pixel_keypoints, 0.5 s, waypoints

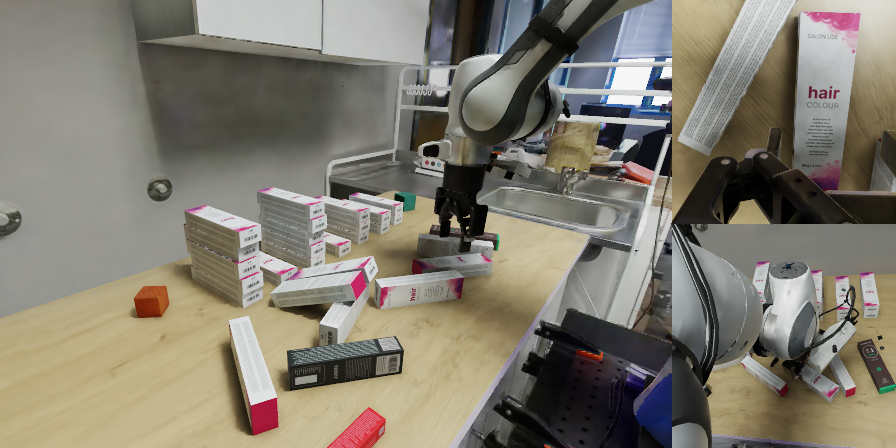R 243 38 740, -2 93 36, 24 35 -91, 75. Camera 365, 2 -94 -35

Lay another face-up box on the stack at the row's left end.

R619484531600549531625581527
